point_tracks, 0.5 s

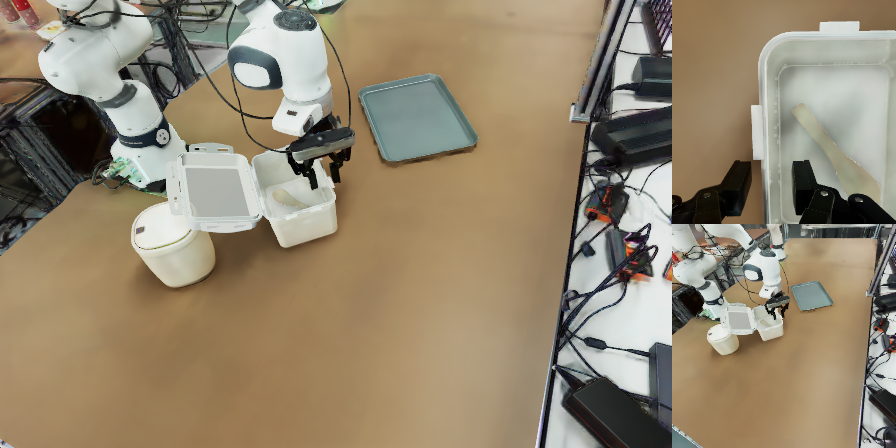R -26 -98 985, 12 65 75, -95 29 -10, 34. Camera 743, -12 -65 -75
0: (316.6, 137.7, 0.894)
1: (336.0, 177.0, 0.987)
2: (313.1, 183.7, 0.982)

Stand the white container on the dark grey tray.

0: (316.4, 137.8, 0.895)
1: (328.7, 179.1, 0.986)
2: (320.1, 181.6, 0.984)
